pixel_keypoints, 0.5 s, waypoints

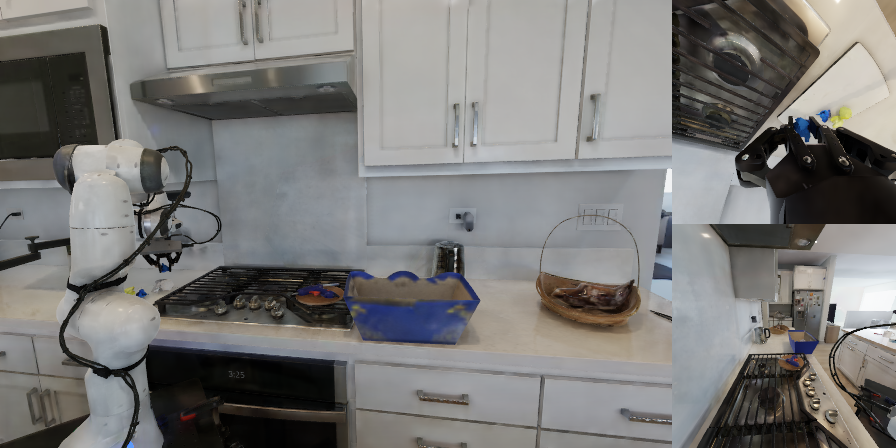R -683 180 1300, -14 86 50, -93 7 -37, 29. Camera 519, -3 -99 -17

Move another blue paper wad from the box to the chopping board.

R314556532320588530315590537
